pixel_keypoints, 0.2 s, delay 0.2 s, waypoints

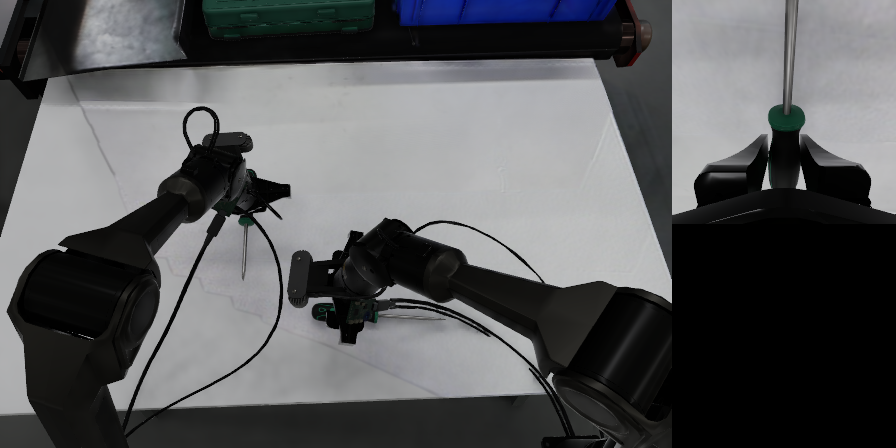R 5 117 754, -22 38 90, -9 91 -40, 65. L -153 -36 835, 0 13 99, -100 7 -1, 29. Camera 790, -1 -44 -90

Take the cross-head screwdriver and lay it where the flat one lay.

R526588488510581491506666485 L394444501403464501415463501
